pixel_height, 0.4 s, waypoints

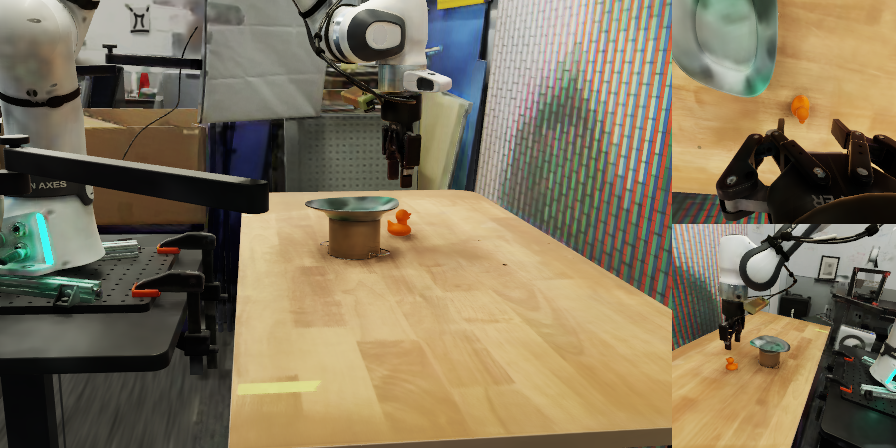R 122 229 1304, 0 100 5, -27 -4 96, 62. Camera 339, 0 23 97, 100 -1 0

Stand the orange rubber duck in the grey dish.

R402191088495500500501
